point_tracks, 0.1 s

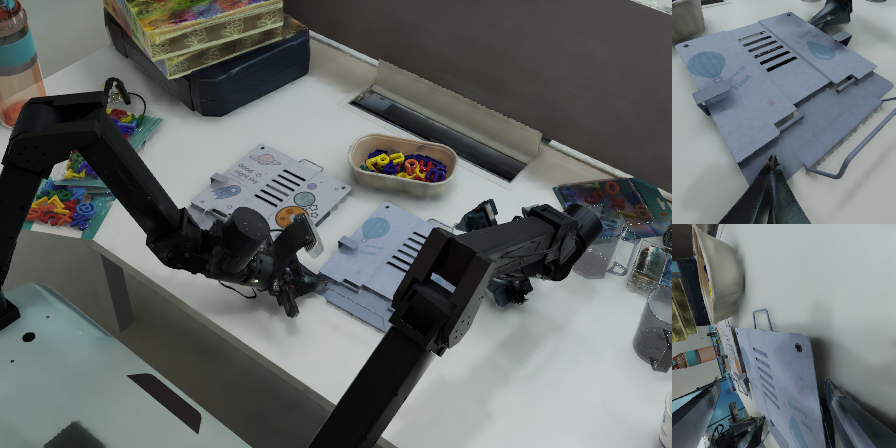R 210 42 1408, -49 -4 87, 38 89 26, 86. L -26 93 1400, 80 22 55, 29 67 -69, 0. Camera 1054, 1 -72 -70
0: (521.8, 256.4, 1.303)
1: (458.4, 220.5, 1.394)
2: (482.0, 280.4, 1.422)
10: (253.4, 269.1, 1.333)
11: (321.2, 288.5, 1.393)
12: (317.6, 279.3, 1.407)

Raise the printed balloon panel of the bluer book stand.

0: (512.2, 249.3, 1.303)
1: (448.4, 215.0, 1.393)
2: (475.8, 273.8, 1.423)
10: (251.8, 271.5, 1.336)
11: (318.1, 292.4, 1.398)
12: (314.5, 283.2, 1.411)
